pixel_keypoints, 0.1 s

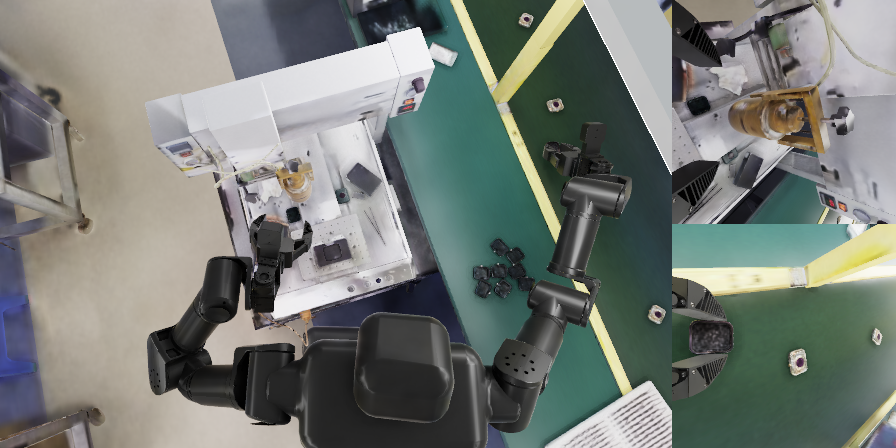R 638 -219 1285, -4 -48 88, 100 -7 1, 37. L -121 -17 1089, 12 -67 74, 99 16 -2, 94. Camera 1267, -1 -20 -98

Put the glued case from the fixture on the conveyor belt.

R742415503719393503726393503
